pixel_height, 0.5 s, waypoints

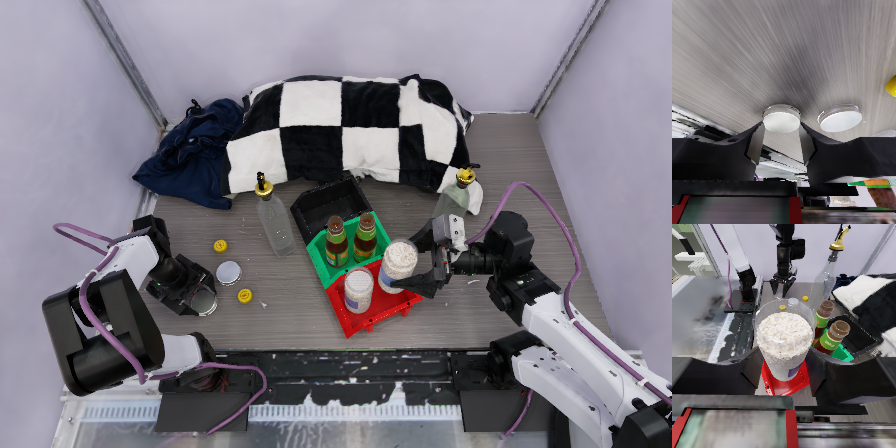R 97 656 278, -100 9 4, 4 -3 100, 60. L -333 833 273, 0 100 0, 53 0 85, 56. Camera 854, -2 87 49, 100 3 0

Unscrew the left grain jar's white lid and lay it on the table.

R392280116498498499484 L201300021500500500484
